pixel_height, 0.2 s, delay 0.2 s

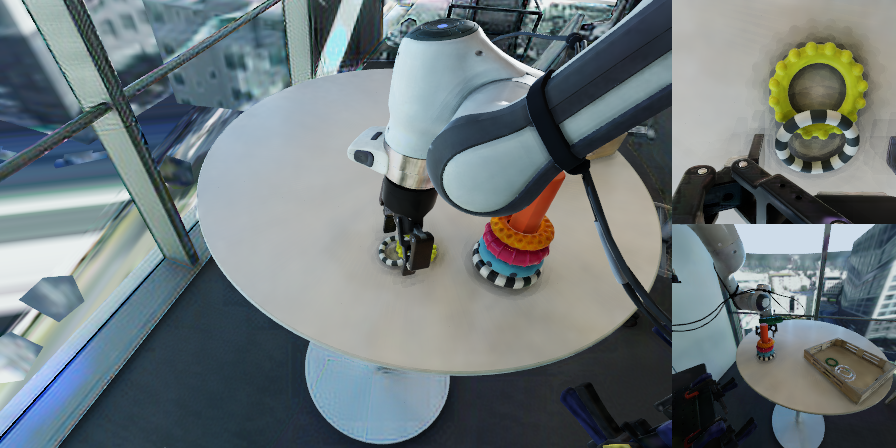R 100 483 395, 0 100 -1, 23 -1 -97, 88. Camera 499, 0 72 69, 100 1 0

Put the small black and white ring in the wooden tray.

R397251012501500501496
